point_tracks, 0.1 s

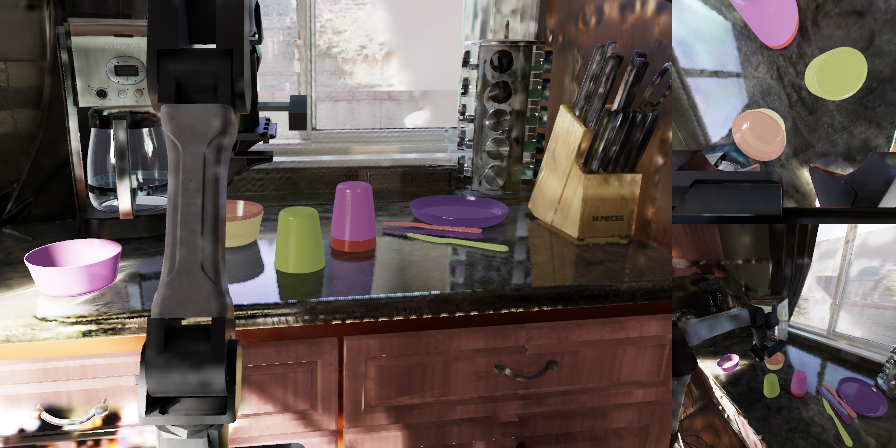R -185 -65 890, -1 88 47, 4 47 -88, 74. Camera 298, 0 -96 -27
0: (207.5, 104.5, 0.834)
1: (219.0, 169.7, 0.931)
2: (210.1, 194.7, 0.849)

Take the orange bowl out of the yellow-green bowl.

0: (208.6, 105.9, 0.837)
1: (220.4, 171.2, 0.934)
2: (211.1, 195.8, 0.851)
